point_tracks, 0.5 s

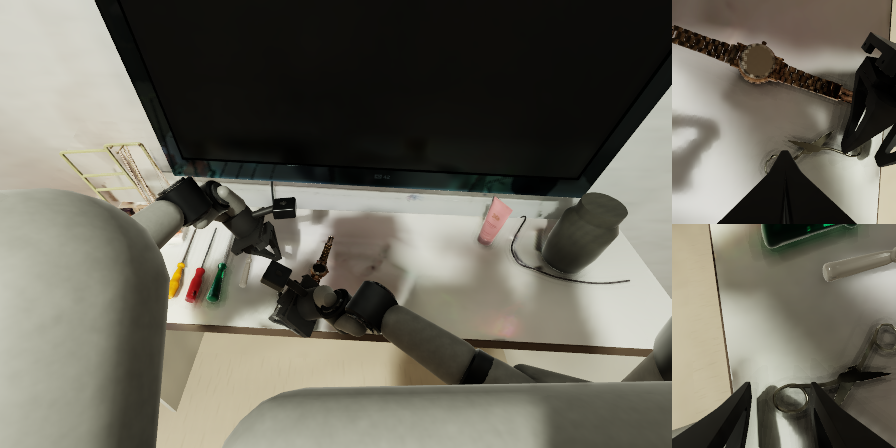R -118 177 677, -73 29 62, 30 -67 68, 37. L -126 68 696, 51 67 55, 6 61 -79, 0. Base. Camera 628, 0 -70 -72
0: (319.5, 302.3, 0.603)
1: (272.2, 323.0, 0.658)
2: (284.0, 299.3, 0.696)
10: (238.0, 217.6, 0.631)
11: (275.7, 259.6, 0.688)
12: (276.5, 253.1, 0.704)
base: (0.000, 0.000, 0.000)

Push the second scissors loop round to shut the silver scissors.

0: (319.1, 303.4, 0.608)
1: (272.1, 323.9, 0.663)
2: (284.0, 299.9, 0.702)
10: (237.9, 217.6, 0.631)
11: (275.7, 259.7, 0.688)
12: (276.5, 253.1, 0.704)
